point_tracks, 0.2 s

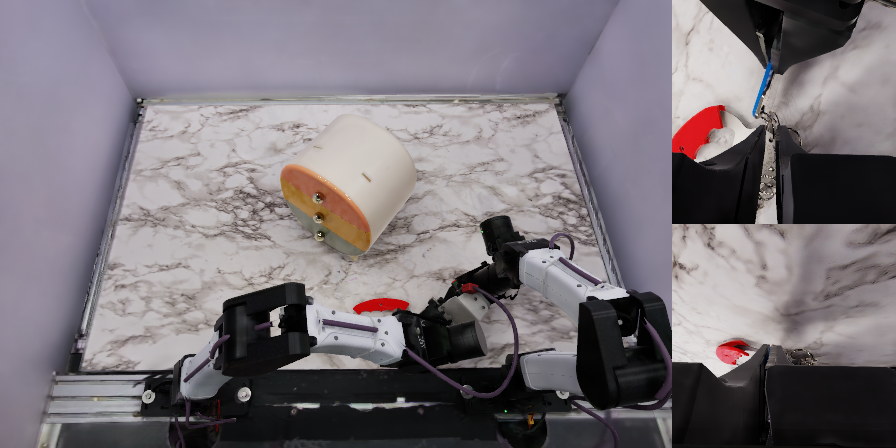R 226 168 980, -33 43 84, 43 86 -27, 3. L 181 201 960, 35 -20 92, 69 72 -10, 12. Camera 965, 0 -49 -87
0: (480.1, 287.1, 0.879)
1: (443.3, 300.5, 0.983)
2: (448.8, 310.7, 0.977)
10: (414.1, 349.7, 0.850)
11: (431.3, 329.3, 0.959)
12: (420.2, 317.7, 0.962)

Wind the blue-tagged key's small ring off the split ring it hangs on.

0: (480.0, 286.9, 0.879)
1: (443.6, 301.0, 0.983)
2: (448.4, 309.8, 0.977)
10: (414.5, 350.0, 0.848)
11: (430.3, 327.6, 0.957)
12: (422.6, 319.7, 0.959)
